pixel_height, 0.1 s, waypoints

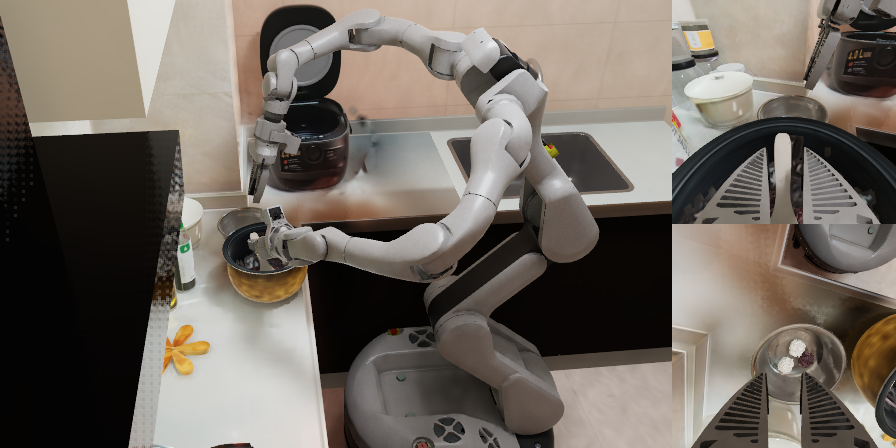R -241 1139 1819, -26 95 -16, 36 -5 -93, 42. L -208 1159 1613, -38 51 77, 90 1 44, 43. Camera 1281, 0 56 83, 100 0 0

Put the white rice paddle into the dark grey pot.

R255195142501500500501 L264236155499500498501
